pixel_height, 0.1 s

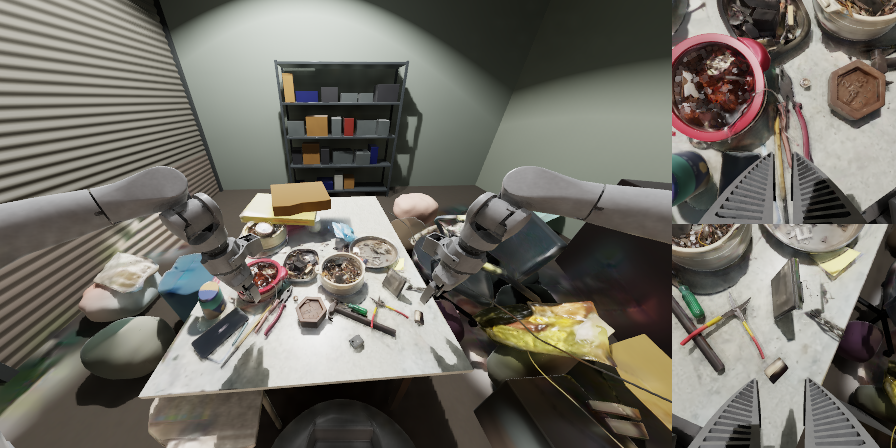R 299 525 393, -6 98 17, 87 -3 49, 52. L -261 524 389, 6 98 17, 86 3 -51, 19. Base. Camera 665, 0 54 84, 100 0 0

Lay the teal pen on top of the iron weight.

R430296140500500500499 L253300134498497500501 B500500500
